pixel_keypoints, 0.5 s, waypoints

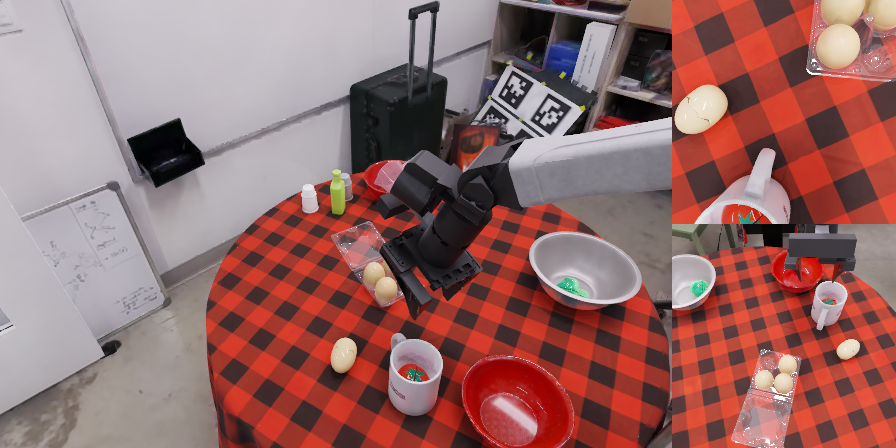R 147 122 675, -21 57 79, 82 -33 46, 67. Camera 699, -5 -78 -63

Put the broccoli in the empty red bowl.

R686518604642586617694587548
